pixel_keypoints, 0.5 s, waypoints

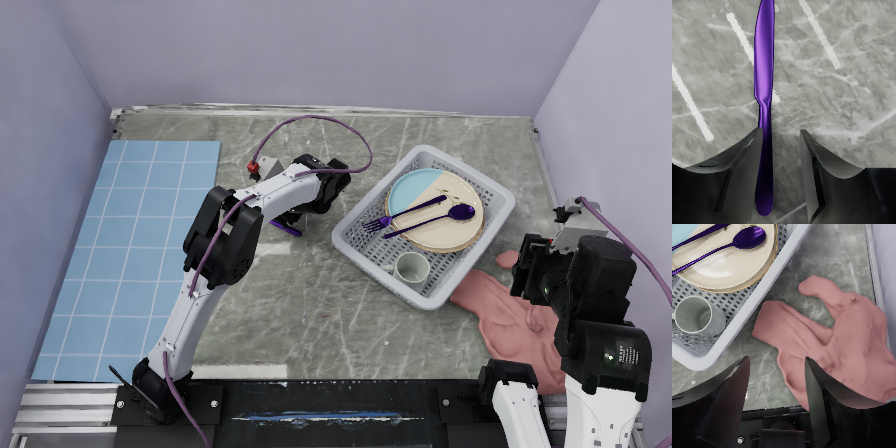R 316 73 758, 7 -40 91, 99 10 -3, 46. L -141 -32 1095, -68 -3 73, 47 -78 41, 31. Camera 961, 2 -52 -86

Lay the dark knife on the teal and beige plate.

R722631500676564500715571500 L470498529442482525429509520
